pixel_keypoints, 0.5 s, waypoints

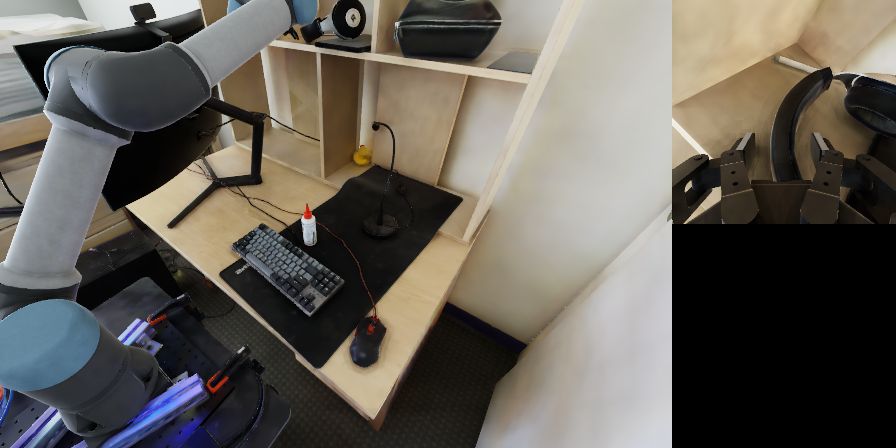R -105 -626 879, 31 0 95, 90 -32 -29, 50. Camera 630, 0 -75 -66

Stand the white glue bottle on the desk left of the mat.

R440144435448200446471179442
